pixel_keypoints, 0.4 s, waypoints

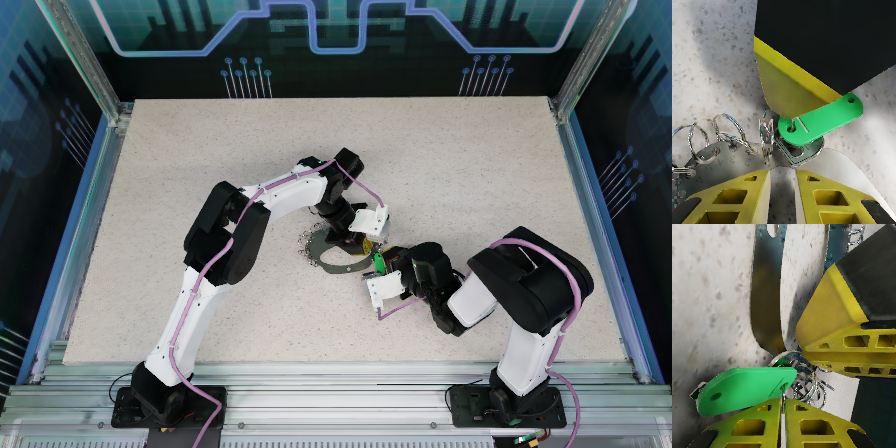R 109 69 1042, -46 -35 82, -26 -83 -50, 3. L 65 51 1054, 53 63 57, -38 77 -51, 15. Camera 953, -1 -50 -86

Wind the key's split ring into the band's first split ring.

R584585500552552498550544501 L510478484529542495536519497
